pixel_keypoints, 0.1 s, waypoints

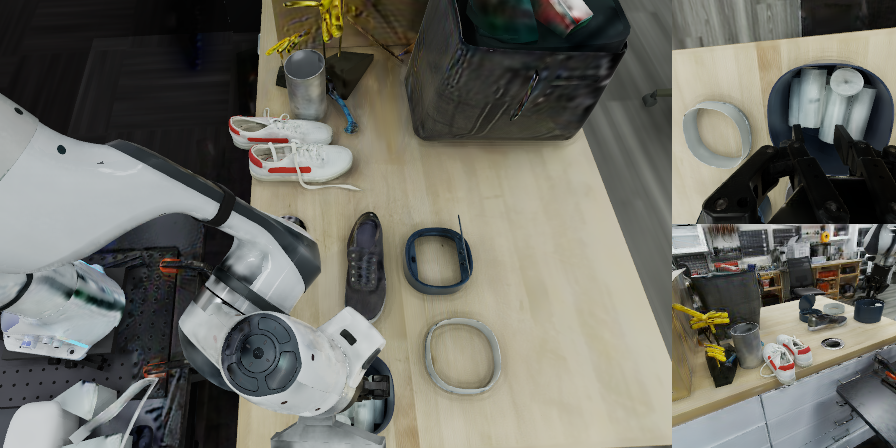R 30 260 665, 28 44 85, -96 10 27, 35. Camera 845, -1 -46 -89

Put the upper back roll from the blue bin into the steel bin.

R507737503543752503512752501
